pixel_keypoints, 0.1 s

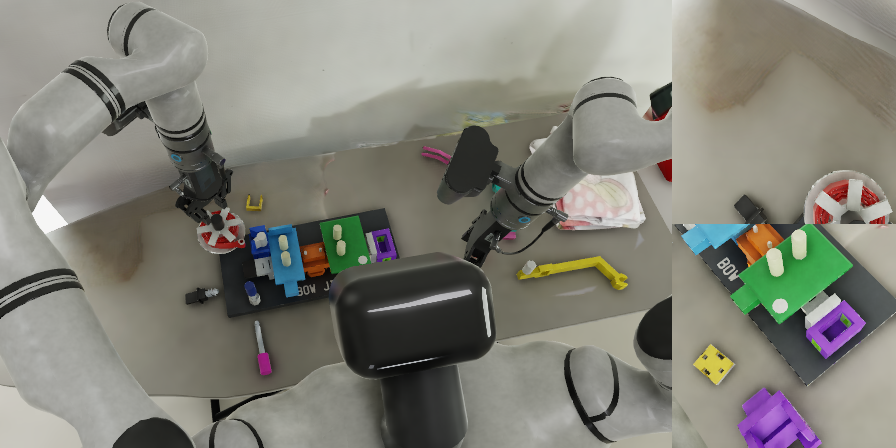R 187 45 836, -22 44 87, 40 -77 49, 61. L -182 -23 840, -2 47 88, 61 -70 38, 27. Camera 870, 0 -48 -88

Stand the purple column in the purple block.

R672497503623589499636517503 L361408500389459501365496499
